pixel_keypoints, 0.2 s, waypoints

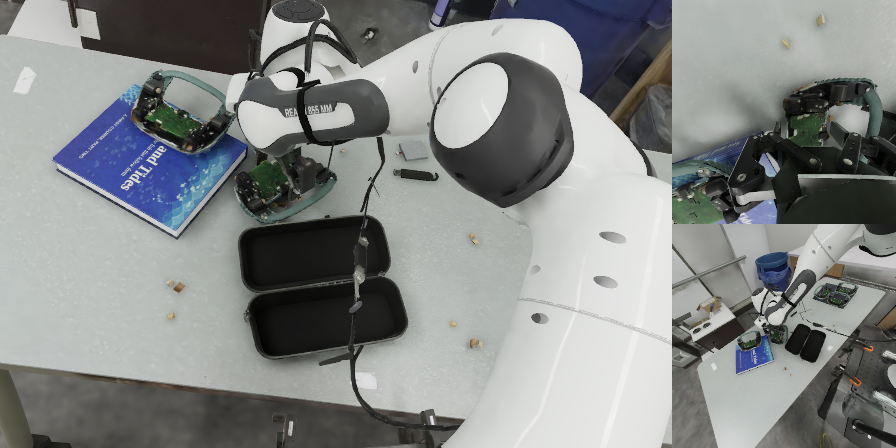R -101 -74 1096, -14 59 79, 66 65 -37, 82. Camera 888, 18 -54 -82

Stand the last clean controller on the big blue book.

R447362502424411501460463503
